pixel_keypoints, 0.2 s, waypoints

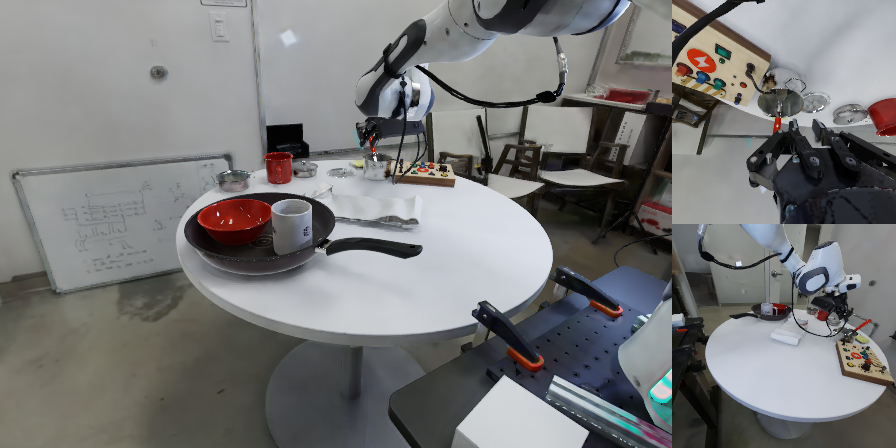R 100 -250 1120, -24 47 85, -92 17 -36, 32. Camera 402, 2 -89 -45

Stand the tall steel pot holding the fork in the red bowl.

R544347508540386509521389505
